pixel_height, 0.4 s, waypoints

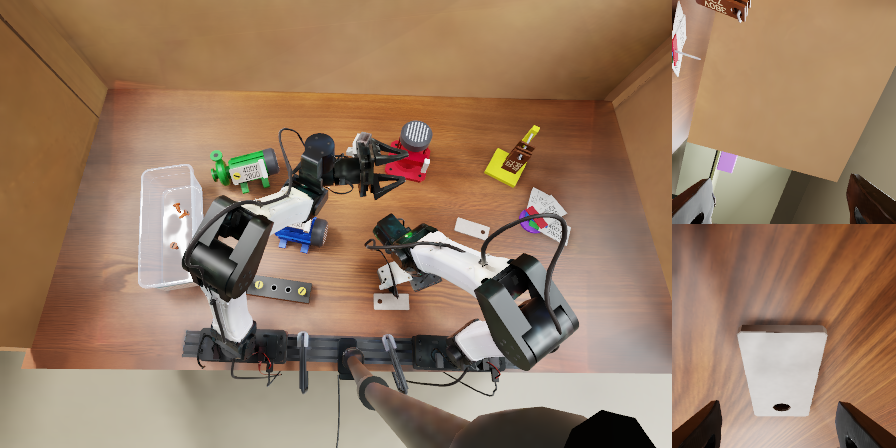R 209 893 224, 33 94 11, -33 1 95, 55. L 132 684 393, 100 2 9, -1 -94 35, 63. Camera 930, -1 93 36, 100 1 0

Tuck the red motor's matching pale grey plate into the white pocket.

R421272013500500501501 L401168246500500500501
